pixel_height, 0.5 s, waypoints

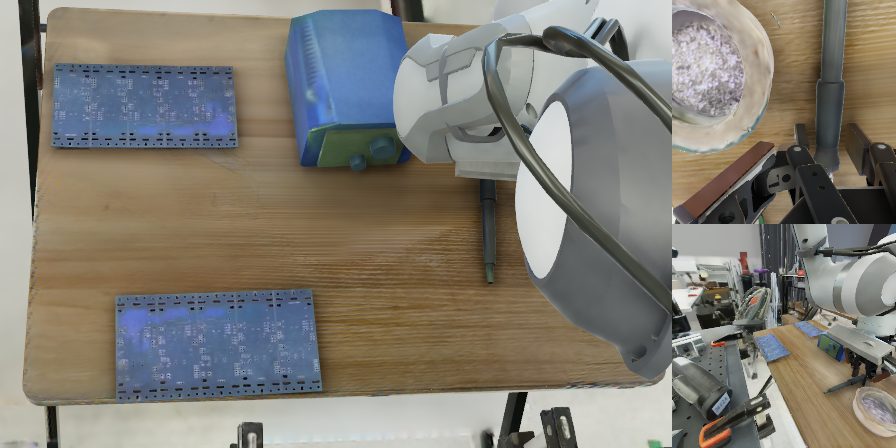R 311 844 532, 13 99 4, -99 13 4, 34. Camera 859, 15 87 46, 99 -17 0

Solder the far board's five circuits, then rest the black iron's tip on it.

R487165015500500500466
